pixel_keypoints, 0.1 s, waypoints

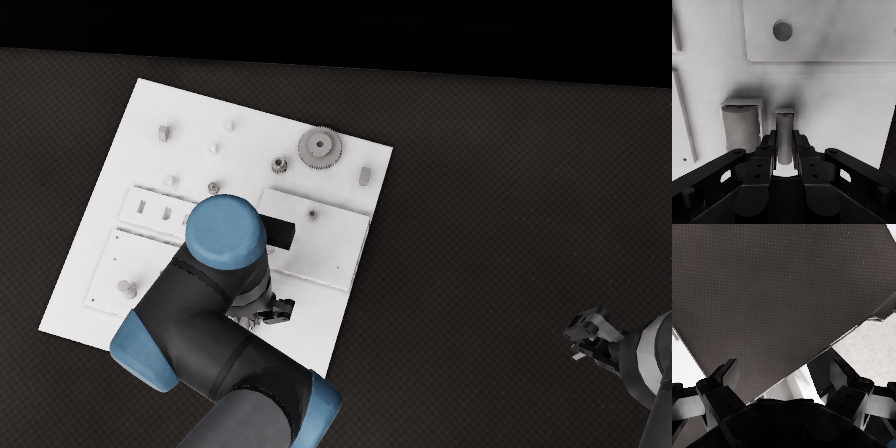R 270 150 791, 1 29 96, 75 63 -20, 85. L -116 116 1078, -3 38 92, 96 26 -8, 14. Camera 1111, 0 -28 -96

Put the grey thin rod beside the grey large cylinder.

R830711500 L402604499418640502404633501
